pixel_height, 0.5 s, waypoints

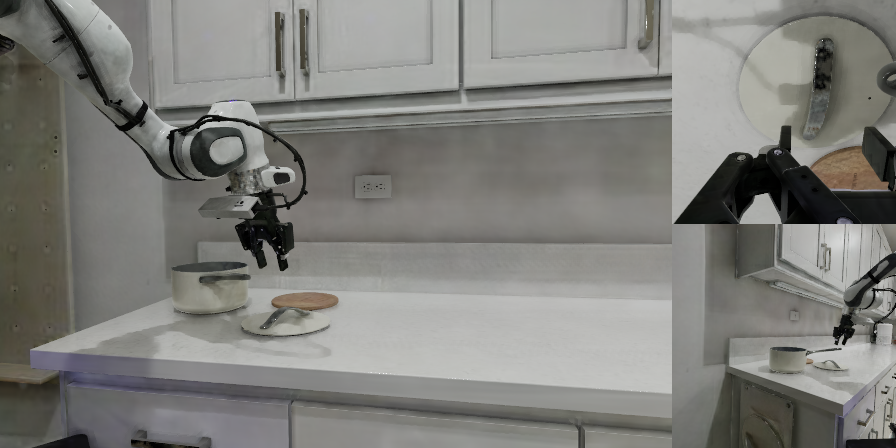R -139 131 928, 17 95 26, -84 0 55, 55. Camera 276, 0 5 100, 100 1 0

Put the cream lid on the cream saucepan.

R284295068501505500500
